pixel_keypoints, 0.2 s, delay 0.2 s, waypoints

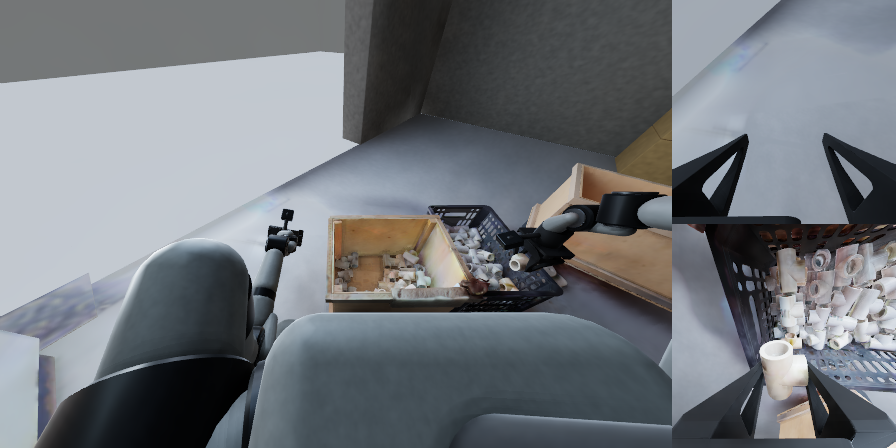R 542 111 543, 3 76 65, 5 -65 76, 46. L -209 42 814, -11 -10 99, 98 16 12, 89. Base. Camera 740, 0 -69 -72

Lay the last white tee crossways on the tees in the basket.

R712536591691586590679563568 L447522500465517500439512500 B500500500
